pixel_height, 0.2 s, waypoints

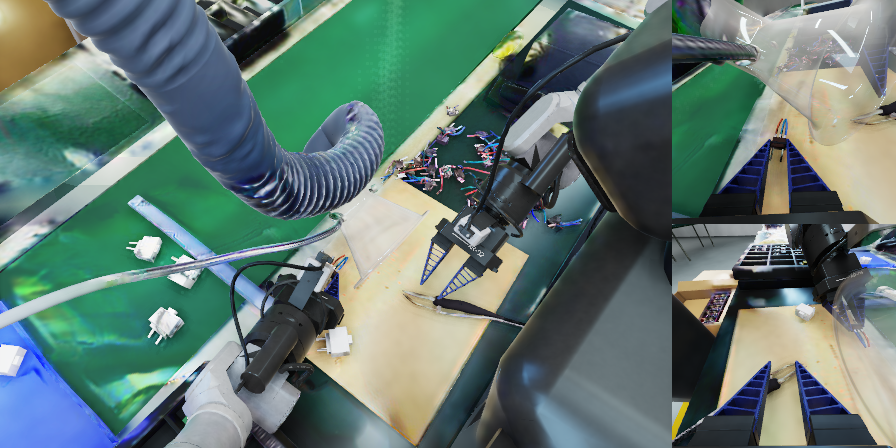R 165 779 343, -60 50 -63, -72 0 69, 36. L -12 802 381, 39 42 82, 87 13 -48, 25. Camera 844, 0 86 52, 100 0 0

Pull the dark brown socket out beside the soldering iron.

R432288065500501500499 L323285049500500499475
